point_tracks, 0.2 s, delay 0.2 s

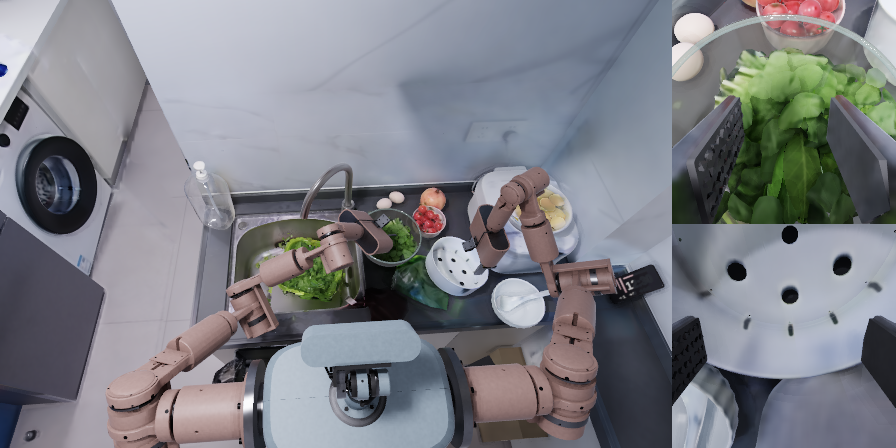R 428 109 1183, 2 56 83, -8 -83 56, 82. L 158 24 1192, 54 2 84, 60 69 -41, 44. Camera 1374, 0 -52 -86
0: (486.5, 238.8, 1.083)
1: (479.5, 274.1, 1.154)
2: (470.2, 245.1, 1.211)
10: (368.7, 231.7, 1.091)
11: (393.7, 239.0, 1.179)
12: (380.2, 224.7, 1.205)

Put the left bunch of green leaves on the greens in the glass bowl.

0: (486.6, 238.9, 1.083)
1: (479.5, 274.1, 1.154)
2: (470.2, 245.1, 1.211)
10: (367.4, 232.5, 1.095)
11: (391.3, 244.0, 1.183)
12: (377.8, 227.7, 1.212)
